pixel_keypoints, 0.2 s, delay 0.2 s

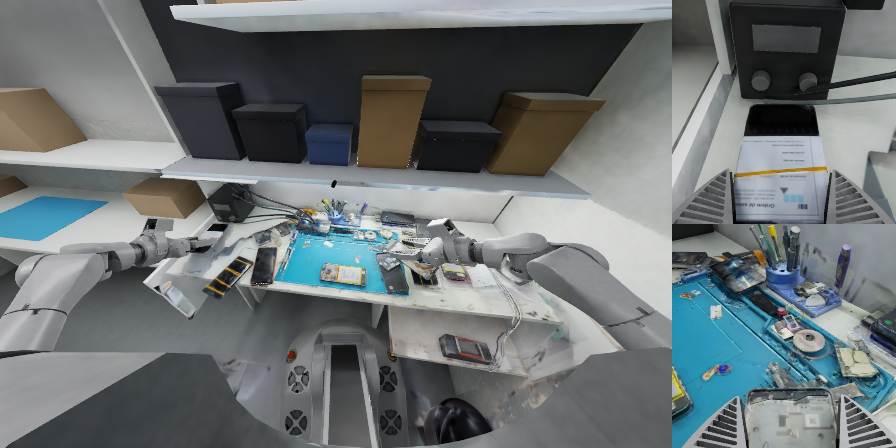R 231 87 686, -53 7 85, 73 -46 50, 73. L -527 64 753, 9 -6 99, 99 6 -9, 74. Base. Camera 590, -1 -75 -66

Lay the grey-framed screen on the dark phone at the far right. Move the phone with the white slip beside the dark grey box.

R610540489570543508585528491 L340533529377527525358524524 B500500500
